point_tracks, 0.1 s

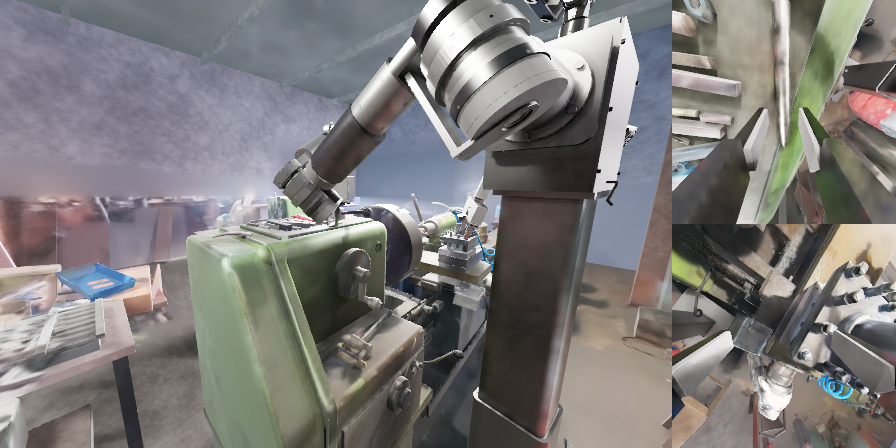R 594 41 1138, -17 88 43, 24 -39 89, 80. L -12 -6 854, 2 98 21, 87 8 -49, 25. Camera 170, 0 -98 -18
0: (474.7, 209.4, 1.086)
1: (466.4, 237.6, 1.093)
2: (461.6, 228.5, 1.182)
10: (331.6, 187.5, 0.829)
11: (338.1, 222.7, 0.843)
12: (327.0, 221.7, 0.865)

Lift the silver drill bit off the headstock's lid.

0: (474.7, 209.6, 1.084)
1: (466.4, 237.9, 1.091)
2: (461.6, 228.8, 1.180)
10: (331.6, 188.1, 0.830)
11: (338.1, 223.4, 0.843)
12: (327.1, 222.3, 0.865)
